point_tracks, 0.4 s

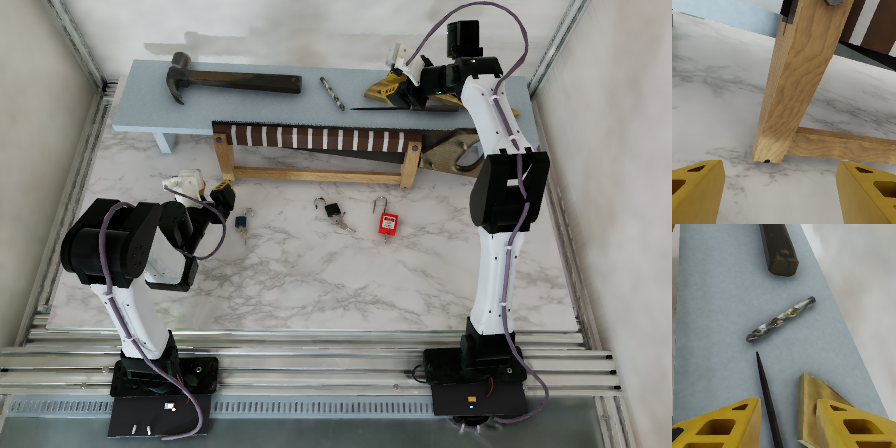R 111 -298 1010, -78 -9 62, 26 -95 19, 26. L -269 -89 1038, 21 -75 62, 95 0 -31, 54. Camera 958, 3 -47 -88
0: (438.0, 80.7, 0.936)
1: (384.8, 95.5, 1.006)
2: (390.0, 76.6, 1.015)
10: (193.1, 225.0, 0.963)
11: (229.2, 183.7, 1.026)
12: (200.4, 184.5, 1.049)

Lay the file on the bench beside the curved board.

0: (437.7, 81.3, 0.938)
1: (384.6, 96.3, 1.009)
2: (389.8, 77.4, 1.018)
10: (193.1, 225.0, 0.963)
11: (229.3, 183.7, 1.026)
12: (200.2, 184.6, 1.049)
